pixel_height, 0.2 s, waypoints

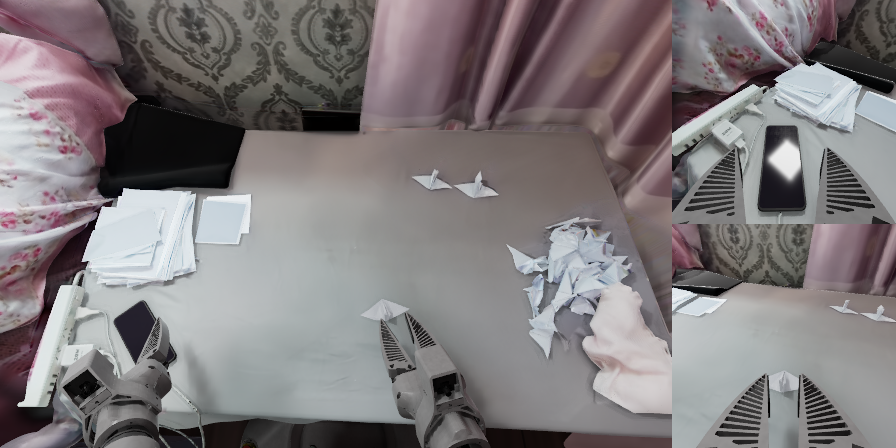R 85 643 142, -20 59 78, 97 0 25, 38. L -388 642 109, -49 64 59, 76 0 65, 106. Camera 716, -3 88 48, 100 4 0

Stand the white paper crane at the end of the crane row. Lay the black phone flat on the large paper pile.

R396323068500500500501 L133345067500500500499
